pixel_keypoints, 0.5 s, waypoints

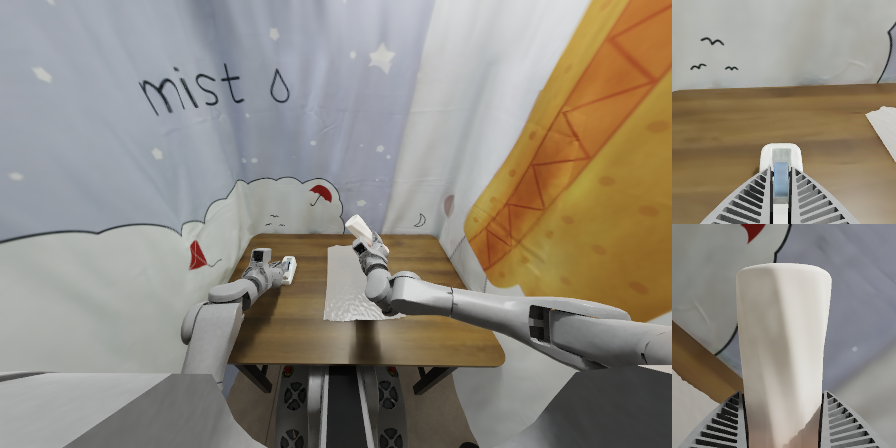R 133 62 796, 3 -37 93, 75 -60 -27, 63. L -216 159 743, 7 -5 100, 100 5 -6, 14. Base. Camera 696, 0 -78 -63

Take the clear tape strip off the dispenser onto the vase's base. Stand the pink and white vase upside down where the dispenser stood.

R560558504550531491567526487 L443558466458546471453546471 B500500500
